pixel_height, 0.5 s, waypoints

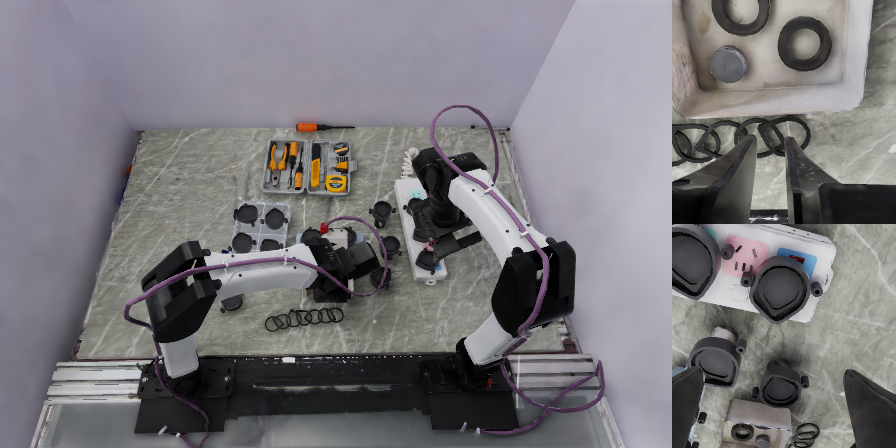R 225 813 457, 24 97 7, 33 -2 -94, 88. L 1 892 357, 1 92 38, 100 -2 1, 18. Camera 953, 1 85 52, 100 -1 0

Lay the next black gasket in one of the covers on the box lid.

R430241139500500500501 L341307045484496503499
